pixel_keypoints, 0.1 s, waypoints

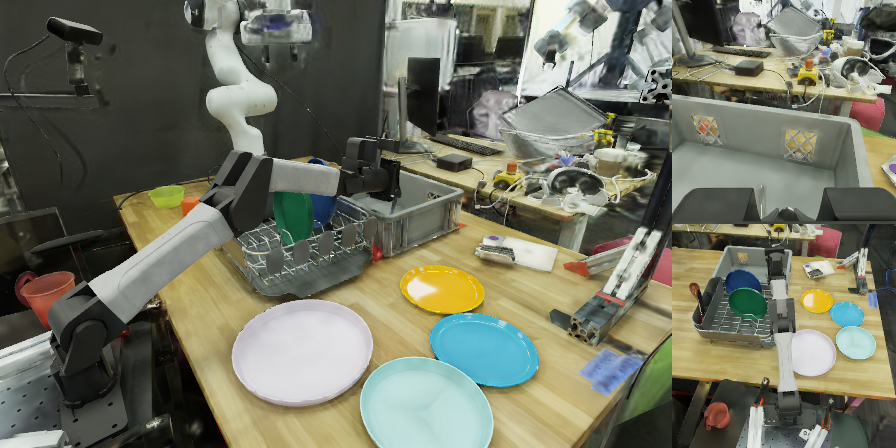R 159 -77 984, 64 -12 75, 76 25 -60, 11. Camera 487, -4 -90 -42

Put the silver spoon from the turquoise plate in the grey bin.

R535463499558458495565460502
